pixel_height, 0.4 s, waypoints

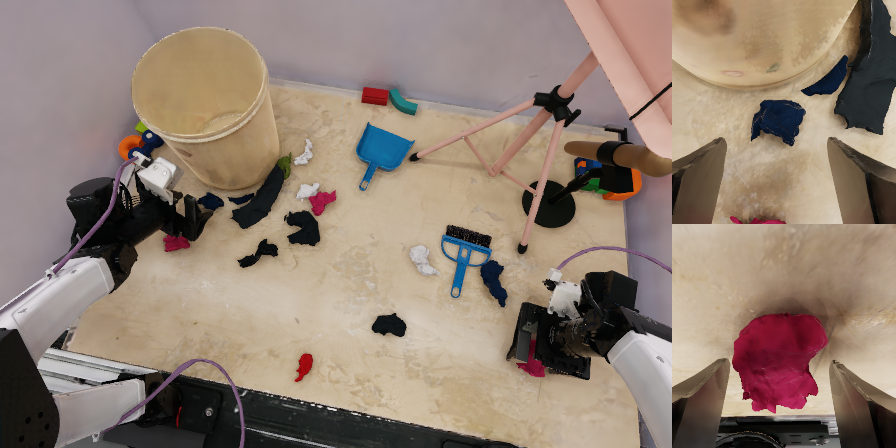R 370 734 -17, -1 100 -1, 96 0 -29, 72. L -296 688 285, 44 51 74, 86 -1 -50, 73. Camera 755, 0 94 33, 100 0 0

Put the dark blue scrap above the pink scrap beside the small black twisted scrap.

R533360022500500500501 L204206021499481501499
